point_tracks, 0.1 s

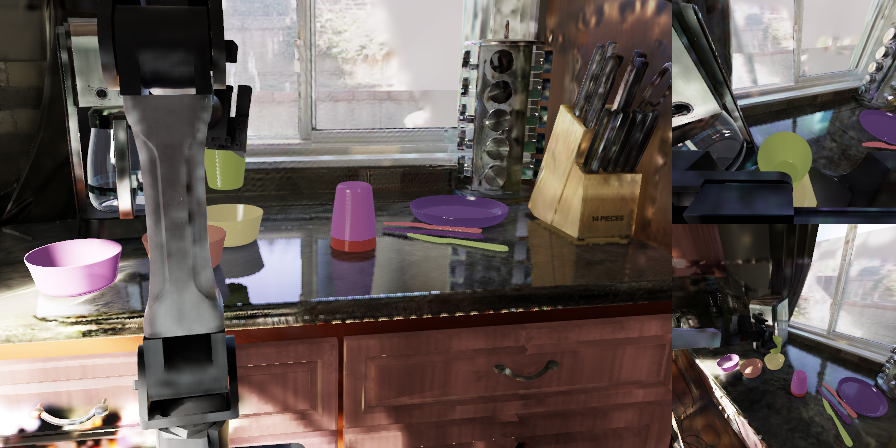R -187 -116 940, 11 3 99, 99 8 -11, 67. Camera 298, 0 -96 -27
0: (193.3, 138.4, 0.821)
1: (193.7, 149.8, 0.945)
2: (246.1, 153.6, 0.935)

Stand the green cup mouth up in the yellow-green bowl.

0: (192.3, 147.6, 0.819)
1: (196.3, 159.8, 0.944)
2: (244.7, 161.8, 0.933)
